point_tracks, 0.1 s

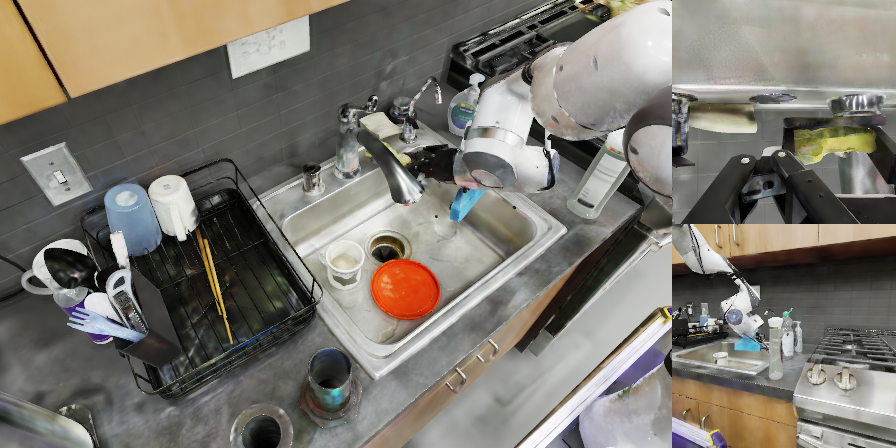R 145 -138 1009, -68 -13 72, -64 57 -51, 57. Camera 875, 0 -63 -78
0: (444.1, 165.5, 0.922)
1: (408.5, 155.5, 1.028)
2: (389.3, 172.2, 0.989)

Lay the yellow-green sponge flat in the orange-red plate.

0: (443.6, 164.8, 0.924)
1: (403.3, 159.0, 1.020)
2: (394.1, 167.0, 1.001)
